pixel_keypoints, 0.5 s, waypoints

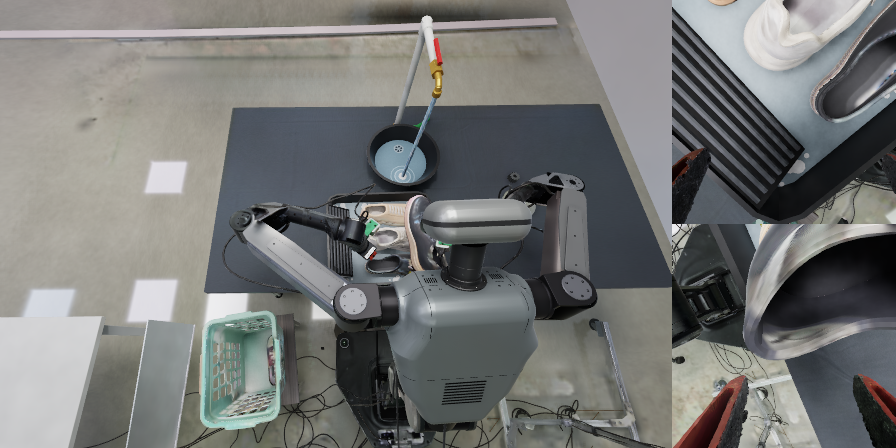R 396 125 1010, -12 50 86, 35 -79 50, 52. L 81 80 1016, 18 22 96, 75 60 -28, 91. Camera 1166, 0 -36 -93

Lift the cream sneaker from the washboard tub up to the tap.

R636526499618564501612537493 L523520523540549514521510521
